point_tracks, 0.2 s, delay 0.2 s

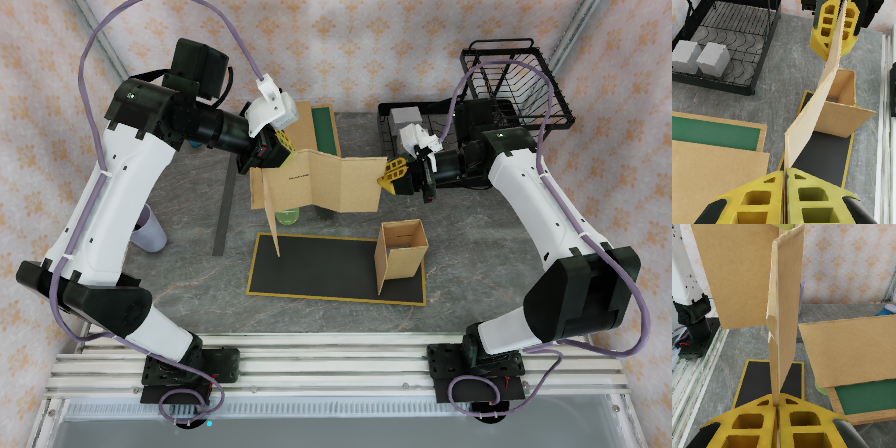R 87 -82 680, -96 17 21, -4 -86 52, 2. L -79 -123 630, 75 14 65, 27 82 -49, 2. Camera 854, 0 -49 -87
0: (450.1, 166.2, 0.654)
1: (383.8, 184.4, 0.674)
2: (382.5, 174.8, 0.685)
10: (223.1, 130.9, 0.552)
11: (291.3, 156.8, 0.624)
12: (288.5, 147.3, 0.635)

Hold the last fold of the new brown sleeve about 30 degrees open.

0: (457.5, 178.2, 0.632)
1: (388.7, 176.0, 0.677)
2: (391.7, 167.9, 0.686)
10: (234.8, 119.8, 0.559)
11: (299.7, 137.9, 0.638)
12: (295.4, 130.0, 0.647)
